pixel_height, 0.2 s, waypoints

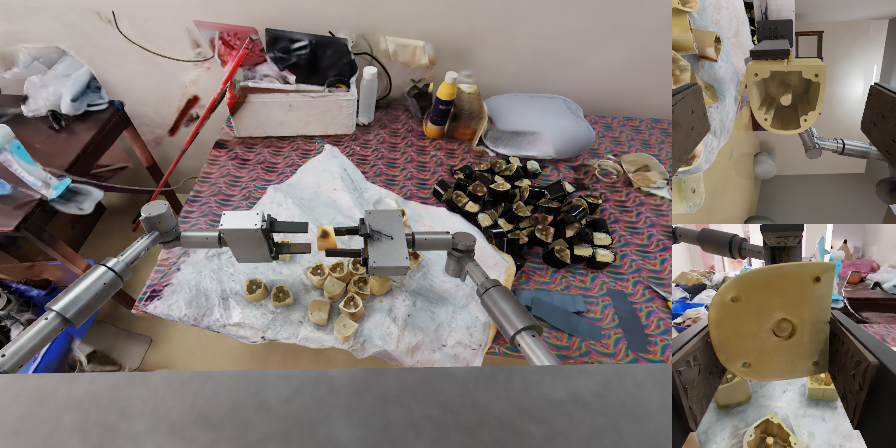R -8 600 384, -100 1 -1, -1 0 100, 46. L -68 591 388, 100 0 0, 0 -100 -3, 78. Base. Camera 758, 0 81 59, 100 0 0

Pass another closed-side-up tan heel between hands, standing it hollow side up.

R331242158500500500454 L304238167500500500498 B500500500
